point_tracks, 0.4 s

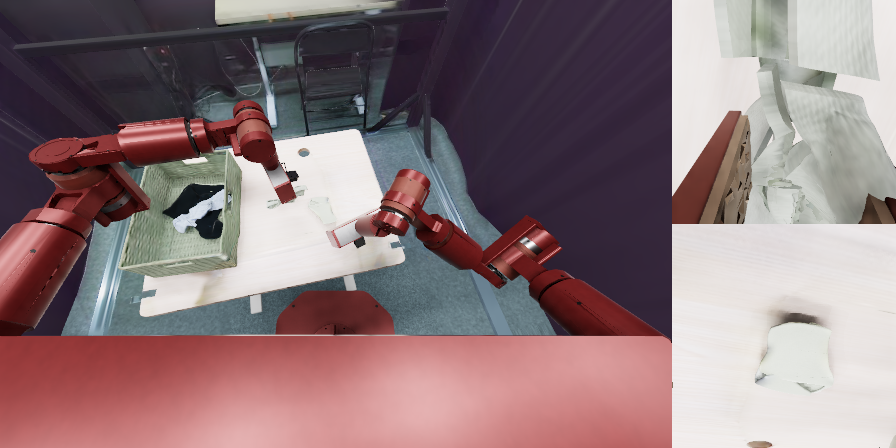R 29 12 659, -23 5 97, -88 42 -23, 69. L -153 -89 694, 4 41 91, 47 80 -38, 21. Base. Head 0 64. Camera 701, 0 -44 -90
0: (359.6, 226.9, 0.542)
1: (359.2, 221.9, 0.669)
2: (332.3, 234.9, 0.649)
10: (274.0, 169.9, 0.585)
11: (288.1, 199.7, 0.686)
12: (282.9, 189.6, 0.702)
base: (0.000, 0.000, 0.000)
head: (0.000, 1.120)

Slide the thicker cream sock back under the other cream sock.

0: (380.6, 245.0, 0.510)
1: (373.6, 232.6, 0.635)
2: (346.8, 248.3, 0.615)
10: (274.0, 169.9, 0.585)
11: (286.8, 197.1, 0.690)
12: (284.2, 192.2, 0.698)
